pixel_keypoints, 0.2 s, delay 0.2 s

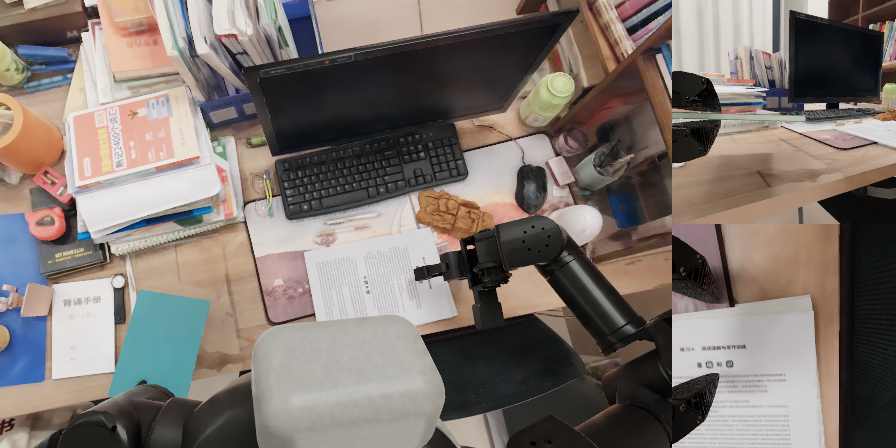R 223 116 1103, -23 24 94, -96 9 -26, 70. L -389 327 970, 37 -86 35, -6 36 93, 6. Camera 1118, 0 -21 -98

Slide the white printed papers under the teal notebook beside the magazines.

R596572497593580499554588496 L276833500310742497307742503
